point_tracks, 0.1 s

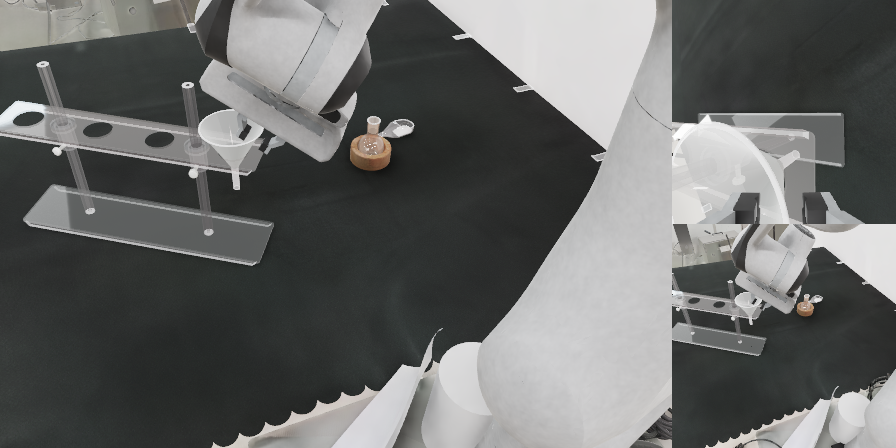R -114 -122 835, -50 55 67, 84 49 22, 23. Camera 719, 4 -72 -70
0: (293.6, 77.2, 0.754)
1: (242.0, 129.9, 0.830)
2: (268.6, 145.8, 0.839)

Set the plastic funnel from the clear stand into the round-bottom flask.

0: (293.7, 76.9, 0.754)
1: (242.2, 129.7, 0.830)
2: (268.6, 145.6, 0.839)
